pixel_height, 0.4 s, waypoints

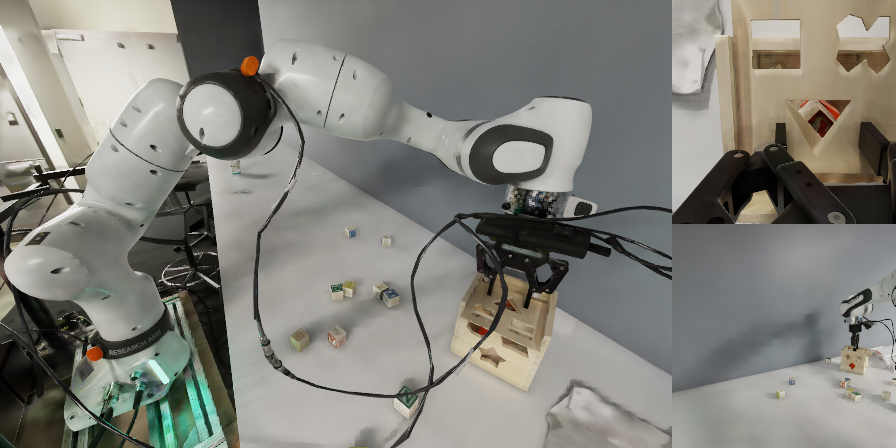R 321 372 408, -3 100 -9, -77 3 63, 56. Camera 513, -2 45 89, 100 4 0

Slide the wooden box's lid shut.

R511295125503499502501
